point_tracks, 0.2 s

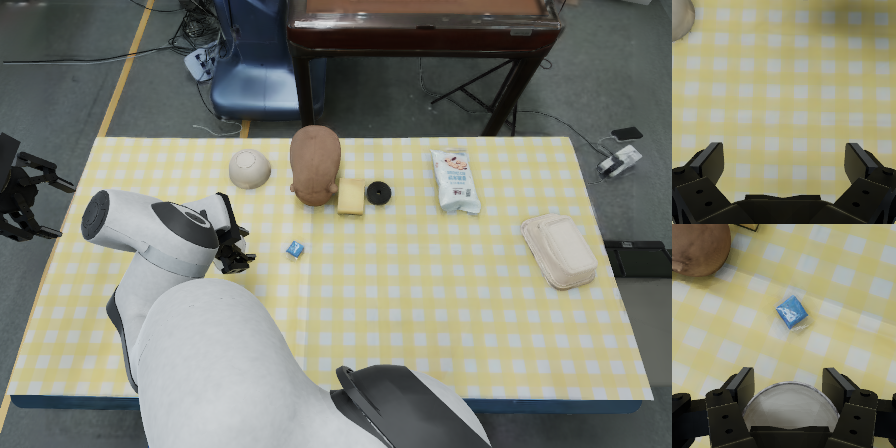R -195 46 771, 38 18 91, 36 87 -33, 50. L -505 -23 659, 34 37 86, 2 92 -40, 85. Camera 867, 0 -40 -92
0: (206.0, 237.1, 0.662)
1: (241.3, 230.9, 0.782)
2: (250.3, 259.8, 0.759)
10: (-14.4, 180.6, 0.556)
11: (54.7, 237.8, 0.638)
12: (70.9, 186.5, 0.680)

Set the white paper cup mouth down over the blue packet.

0: (203.0, 241.0, 0.671)
1: (243.3, 230.8, 0.786)
2: (253.3, 259.1, 0.762)
10: (-5.2, 180.5, 0.552)
11: (55.6, 239.0, 0.639)
12: (71.8, 187.9, 0.681)
